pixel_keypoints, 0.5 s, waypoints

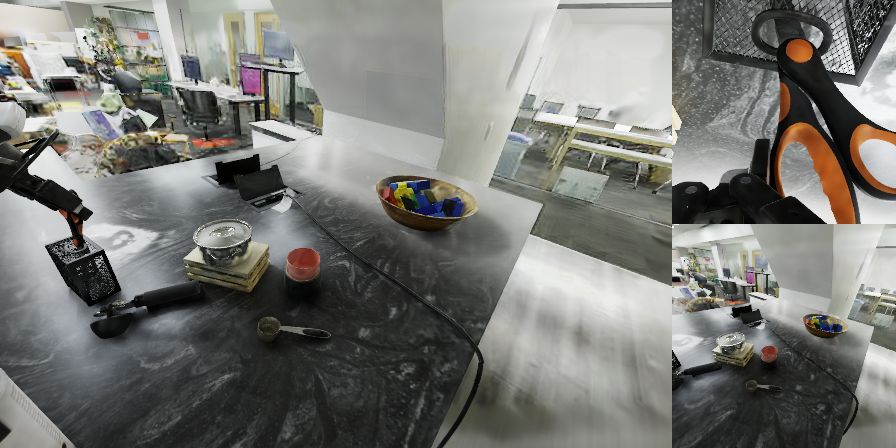R -520 -25 543, 10 51 86, -94 -24 25, 79. Camera 474, 9 -85 -52

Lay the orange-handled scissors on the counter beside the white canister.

R150295449233390463213382447
